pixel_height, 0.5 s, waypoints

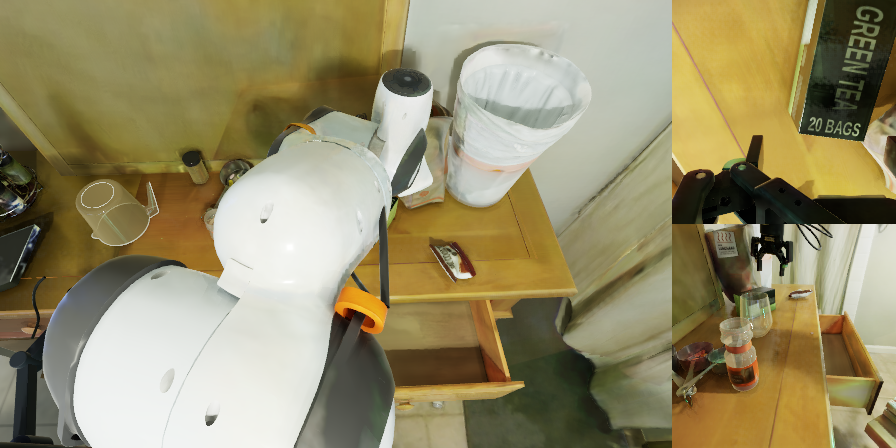R 99 685 480, 1 99 11, 35 -11 93, 87. Camera 820, -1 85 52, 100 1 0

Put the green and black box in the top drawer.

R371179142487519503499
